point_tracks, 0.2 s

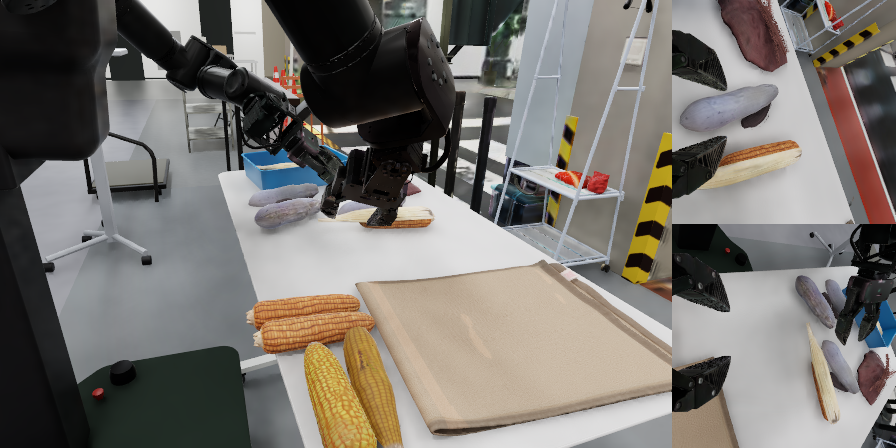R 25 -6 734, -18 38 91, 97 22 10, 53. L 27 -103 1069, 72 49 49, 11 62 -78, 54. Camera 426, 0 -92 -40
0: (370.0, 187.2, 0.625)
1: (329.7, 215.5, 0.730)
2: (373.0, 225.3, 0.738)
10: (309.4, 152.2, 1.010)
11: (349.6, 189.5, 1.040)
12: (345.5, 172.5, 1.098)

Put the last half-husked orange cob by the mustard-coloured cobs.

0: (379.6, 187.1, 0.629)
1: (334.9, 214.0, 0.732)
2: (378.3, 223.8, 0.743)
10: (323.9, 168.9, 0.976)
11: (365.0, 206.4, 1.009)
12: (359.7, 187.1, 1.065)
